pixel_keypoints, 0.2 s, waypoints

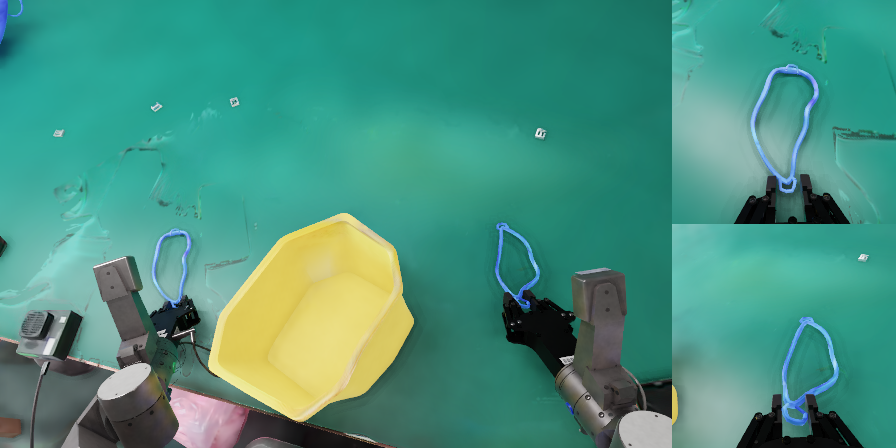R 258 107 669, -15 -47 87, 99 -11 11, 22. L -261 133 776, -12 -30 95, 95 -31 2, 22. Camera 706, -14 -50 -86

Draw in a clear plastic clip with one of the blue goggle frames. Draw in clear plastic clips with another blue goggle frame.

R723621543678545540691544535 L325680503348619502336624503
